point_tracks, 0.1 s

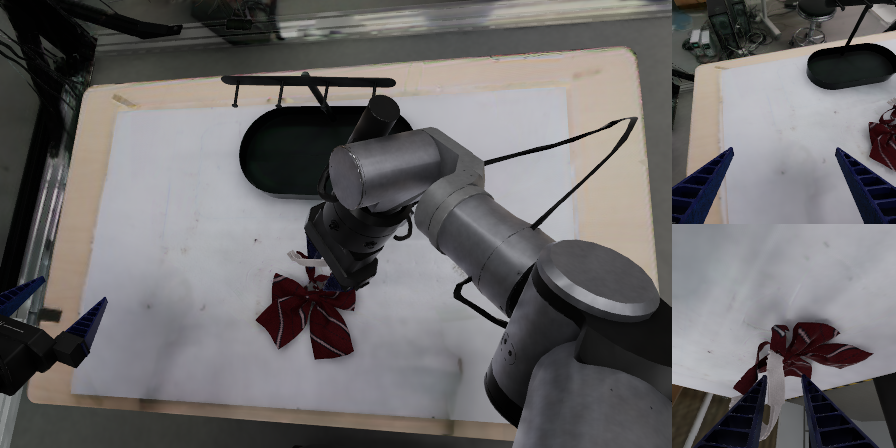R -22 74 834, -25 44 86, 55 80 -25, 36. L -354 91 760, 38 -60 70, 93 24 -29, 103. Camera 859, -22 -27 -94
0: (342.3, 241.2, 0.730)
1: (310.6, 259.4, 0.841)
2: (331.6, 291.2, 0.827)
10: (-2.4, 362.2, 0.676)
11: (106.9, 305.3, 0.743)
12: (33.2, 280.0, 0.778)

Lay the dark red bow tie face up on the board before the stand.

0: (342.2, 232.1, 0.733)
1: (307.4, 241.8, 0.848)
2: (337.0, 286.5, 0.831)
